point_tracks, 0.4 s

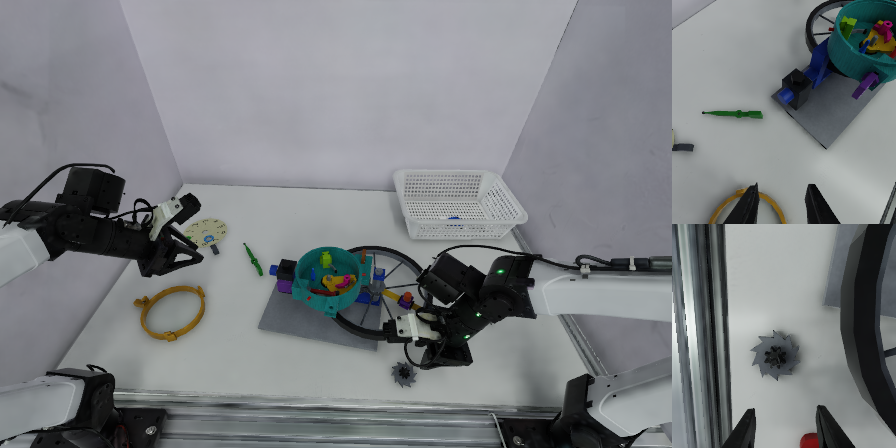R 169 249 617, -33 70 64, 1 -67 74, 40. L -274 55 617, 59 24 77, 57 56 -60, 25. Camera 666, 2 -75 -66
0: (459.9, 322.6, 0.541)
1: (427.1, 369.8, 0.595)
2: (421.1, 339.4, 0.640)
10: (124.0, 240.7, 0.524)
11: (196.4, 260.3, 0.603)
12: (189.3, 246.0, 0.630)

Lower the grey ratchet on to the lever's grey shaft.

0: (454.5, 329.6, 0.549)
1: (421.1, 375.8, 0.601)
2: (416.0, 345.9, 0.646)
10: (124.0, 240.7, 0.524)
11: (196.3, 260.2, 0.603)
12: (189.4, 246.1, 0.630)
